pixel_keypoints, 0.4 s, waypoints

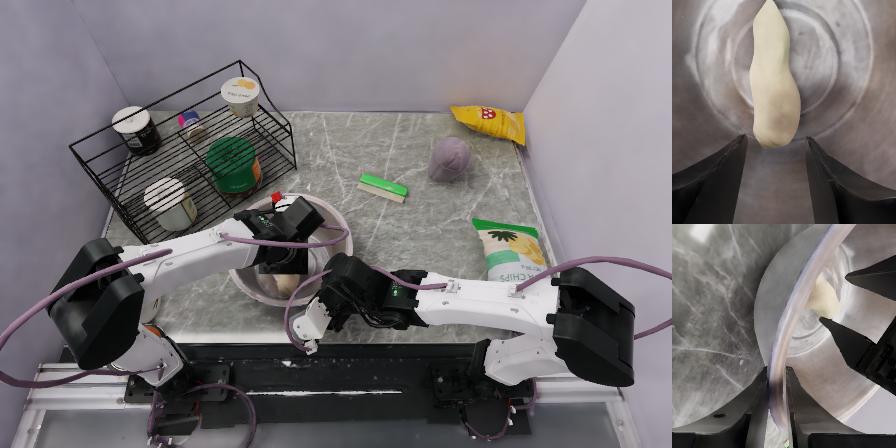R -23 135 803, -63 18 76, -53 -81 -24, 15. L -109 92 849, -2 11 99, 100 1 2, 49. Camera 861, 2 -51 -86

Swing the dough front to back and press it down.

R528592500492605499486589501 L446558520456566515447566516
